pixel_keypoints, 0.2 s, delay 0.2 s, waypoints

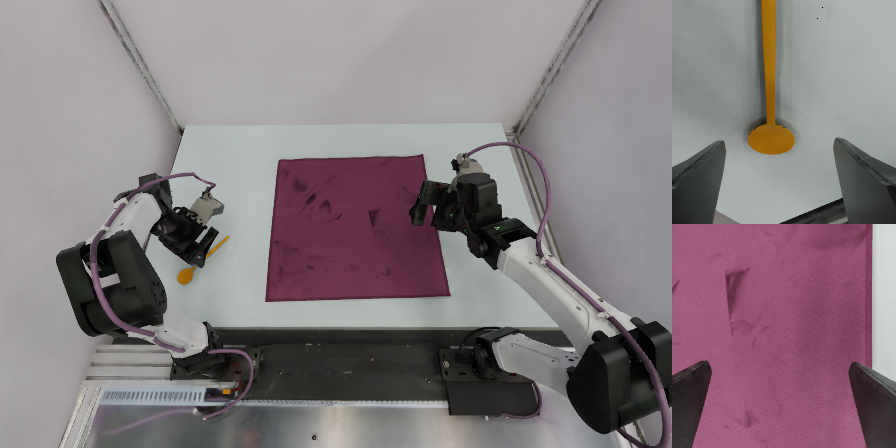R 226 -27 818, -19 -35 92, 97 11 24, 89. L -369 78 880, 15 37 92, 81 49 -32, 69. Camera 855, -2 -51 -86

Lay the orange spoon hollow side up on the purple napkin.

L329526516366563513346537511
